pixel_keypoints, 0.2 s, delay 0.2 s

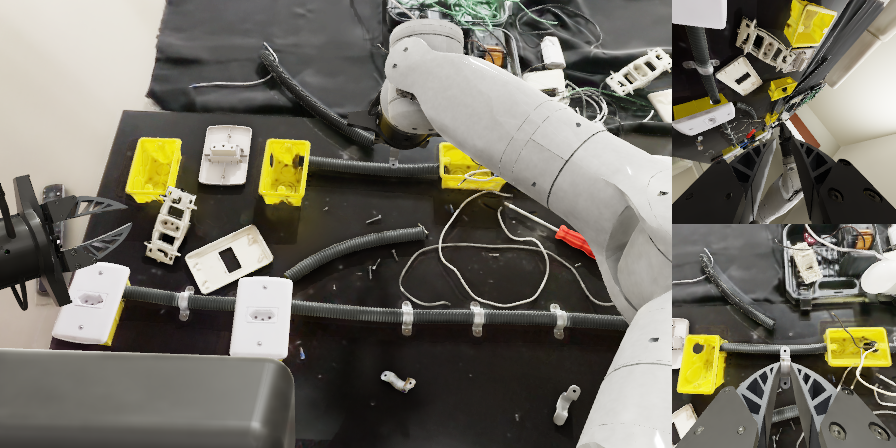R 88 -115 878, -2 13 99, 100 8 1, 12. L -261 -7 720, 73 -28 62, -27 -96 -10, 29. Camera 819, 0 -50 -86

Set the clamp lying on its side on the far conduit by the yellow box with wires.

R585358537566387533582388532 L159512493265448495274513496
